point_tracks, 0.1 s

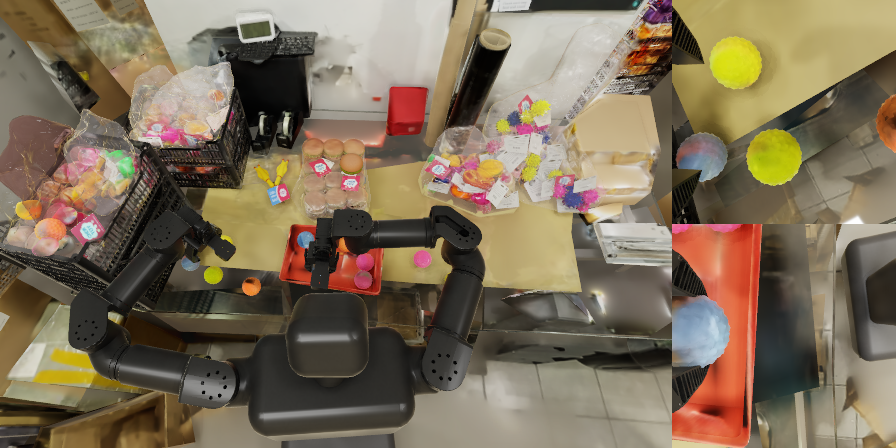R -50 144 1158, -7 48 88, -99 -11 -2, 47. L -430 82 1198, -18 37 91, -56 72 -41, 82. Camera 1198, -1 -49 -87
0: (321.8, 253.6, 1.053)
1: (330.9, 269.7, 1.159)
2: (310.0, 267.5, 1.157)
10: (201.0, 236.4, 1.089)
11: (195.8, 260.4, 1.177)
12: (217.4, 237.5, 1.218)

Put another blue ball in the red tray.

0: (311.3, 251.6, 1.059)
1: (314.5, 267.2, 1.165)
2: (306.8, 266.3, 1.164)
10: (191.0, 239.6, 1.092)
11: (186.9, 263.9, 1.180)
12: (207.6, 239.9, 1.223)
